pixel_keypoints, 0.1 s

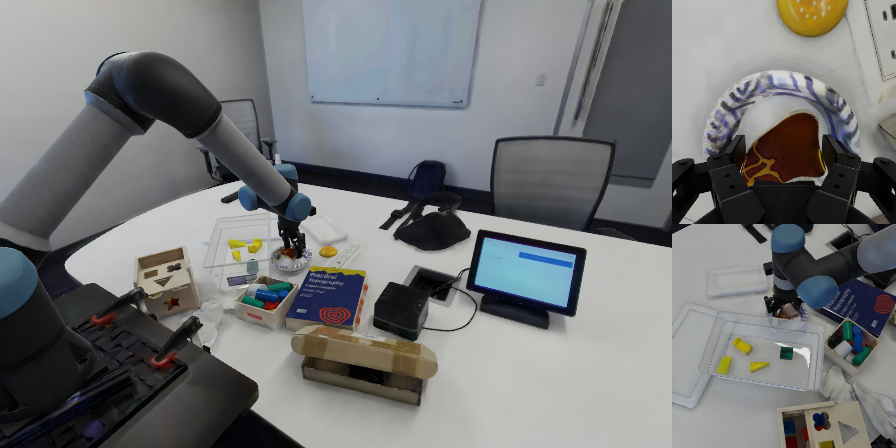R -149 92 1130, 3 88 47, 63 35 -69, 67. Camera 656, -3 -88 -47

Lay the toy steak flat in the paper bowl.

R454499505454540492461548517
